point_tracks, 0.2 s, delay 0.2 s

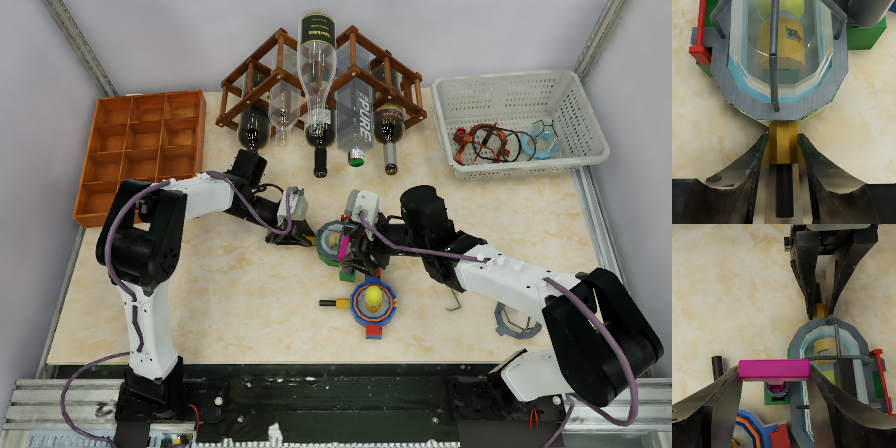R 19 47 925, -88 0 47, 25 -85 46, 46. L -57 30 1054, 89 35 28, -20 87 -45, 20. Camera 957, -4 -48 -87
0: (406.6, 250.5, 0.868)
1: (341.8, 264.4, 0.910)
2: (350.1, 233.8, 0.940)
10: (256.9, 218.1, 1.020)
11: (307.4, 246.3, 1.044)
12: (311.6, 229.8, 1.063)

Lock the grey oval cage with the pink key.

0: (407.3, 252.5, 0.873)
1: (345.8, 255.3, 0.926)
2: (348.4, 246.1, 0.935)
10: (256.9, 218.1, 1.020)
11: (308.5, 242.1, 1.049)
12: (310.6, 233.9, 1.058)
